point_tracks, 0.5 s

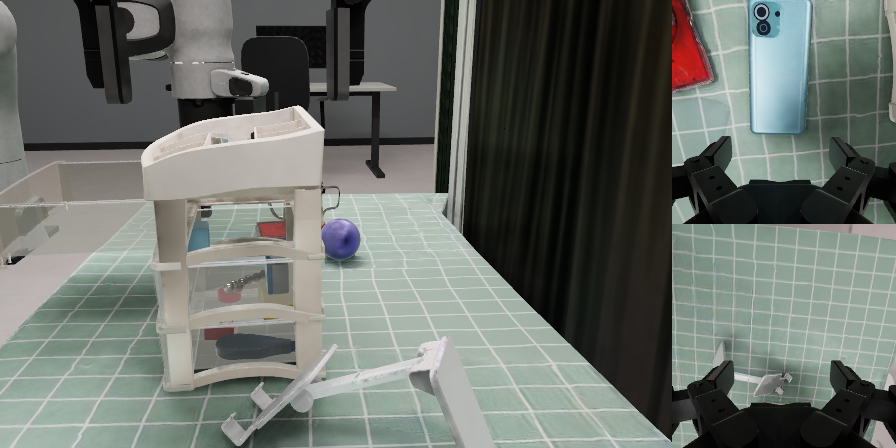R -45 -59 248, 0 96 29, -99 5 -15, 85. L -182 -29 859, 1 96 29, -7 29 -95, 85. Camera 308, 0 -96 -29
0: (213.3, -250.3, 0.213)
1: (352.1, 84.3, 0.256)
2: (102.1, 87.3, 0.240)
10: (206.7, 122.4, 0.825)
11: (202.2, 214.0, 0.809)
12: (221.5, 195.6, 0.909)

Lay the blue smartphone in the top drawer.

0: (213.4, -250.2, 0.213)
1: (352.1, 84.4, 0.256)
2: (102.4, 87.4, 0.240)
10: (216.8, 159.1, 0.844)
11: (211.7, 249.2, 0.828)
12: (230.1, 227.5, 0.928)
